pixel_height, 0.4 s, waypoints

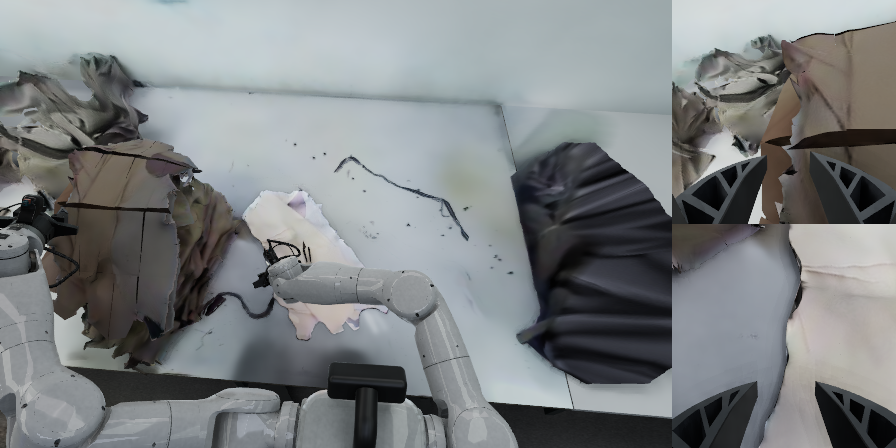R -179 1095 569, -30 80 51, 86 0 51, 39. L -649 749 548, -27 50 82, 93 35 9, 39. Camera 1141, 1 82 57, 100 -1 0

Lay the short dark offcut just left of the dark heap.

R244300041508471507501 L052211391500500501501
